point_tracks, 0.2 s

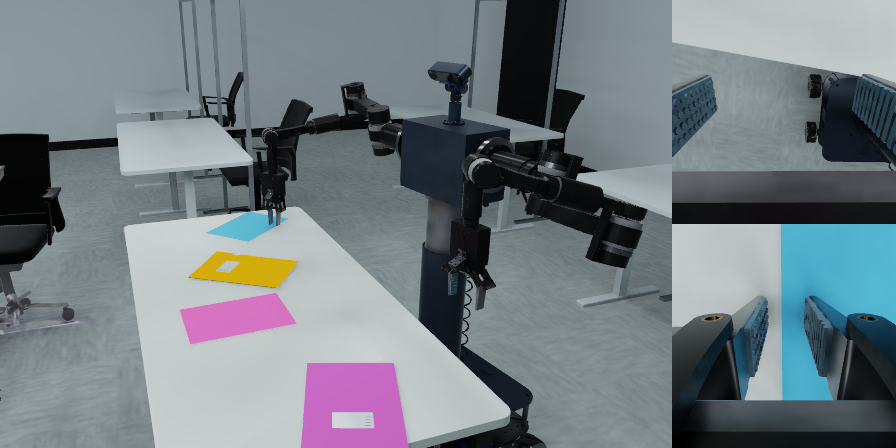R -256 -12 2467, 0 94 34, -89 -16 43, 26. L 322 194 1472, 1 94 33, -52 -28 81, 84. Base. Head 0 36. Camera 860, 0 -94 -34
0: (273.6, 193.5, 2.425)
1: (279.2, 221.9, 2.457)
2: (270.0, 220.2, 2.476)
10: (468.6, 257.2, 1.432)
11: (451.2, 294.1, 1.514)
12: (480.4, 310.2, 1.430)
base: (0.000, 0.000, 0.000)
head: (0.000, 0.620)

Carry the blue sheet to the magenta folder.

0: (273.3, 193.9, 2.424)
1: (279.1, 222.2, 2.457)
2: (269.8, 220.5, 2.476)
10: (468.5, 257.2, 1.432)
11: (451.2, 294.0, 1.514)
12: (480.4, 310.1, 1.430)
